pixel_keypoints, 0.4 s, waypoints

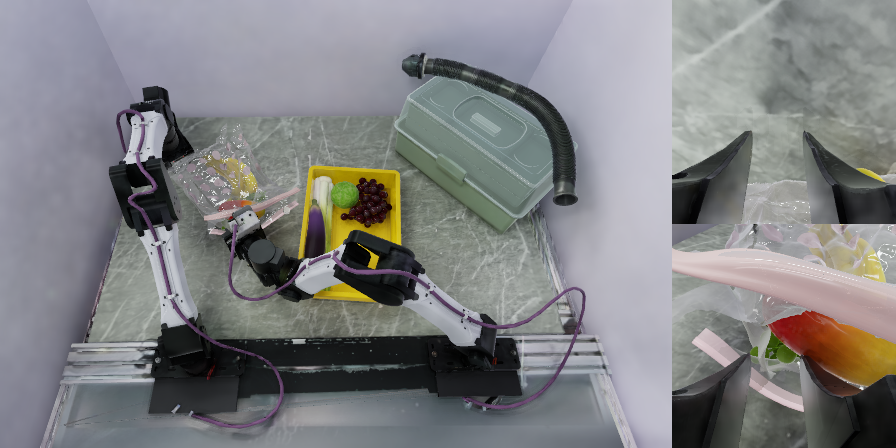R -249 7 1006, -60 -67 43, 80 -52 29, 38. L -436 -166 1137, -22 20 95, 79 -53 30, 40. Camera 942, 1 -51 -86

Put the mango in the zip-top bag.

R422549478385504471403487471 L337390492354408494332425490
